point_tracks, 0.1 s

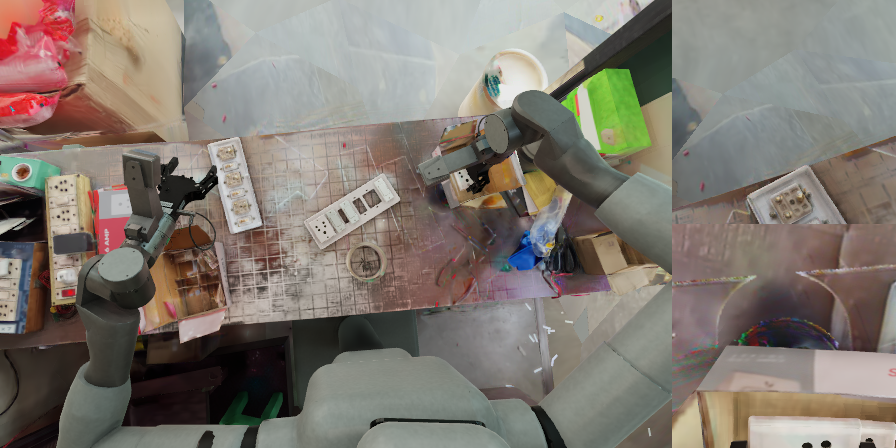R 295 -111 862, 2 19 98, -31 -93 19, 57. L -279 -110 743, 17 -74 66, 98 21 -1, 70. Camera 927, 1 -10 -100
0: (485.6, 155.6, 0.744)
1: (472.7, 190.6, 0.855)
2: (459.9, 159.9, 0.869)
10: (165.0, 211.6, 0.665)
11: (215.9, 172.7, 0.743)
12: (171.0, 162.8, 0.744)

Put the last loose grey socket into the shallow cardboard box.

0: (482.8, 158.7, 0.762)
1: (469.4, 190.7, 0.873)
2: (458.8, 165.1, 0.886)
